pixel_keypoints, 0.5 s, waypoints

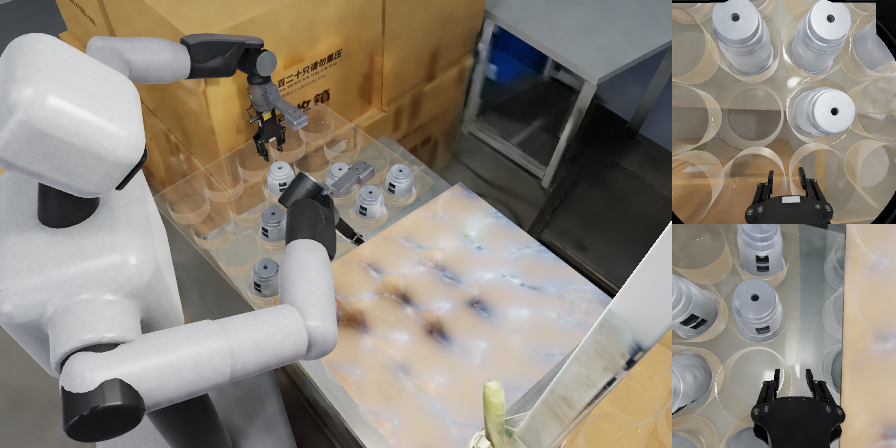R 44 39 1264, 42 39 82, 67 48 -57, 41. L -169 -193 1464, 7 73 68, -74 50 -46, 41. Camera 1045, 0 -63 -78

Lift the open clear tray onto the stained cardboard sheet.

R496497503515524494521530512 L430336501434396508440391495
